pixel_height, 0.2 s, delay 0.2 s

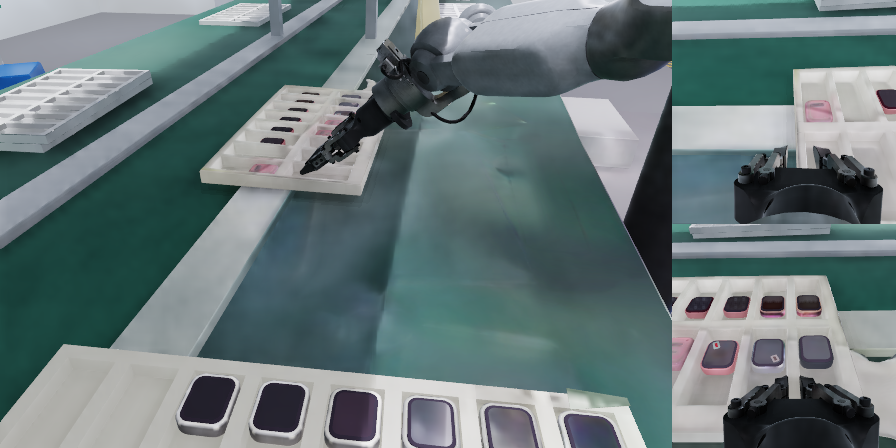R 70 395 1168, -78 61 16, 21 0 98, 14. L -52 360 754, -74 65 17, 22 0 98, 33. Camera 425, -1 54 84, 100 1 0

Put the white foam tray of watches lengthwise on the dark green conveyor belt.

R367105030500500500486 L322169061501500501501
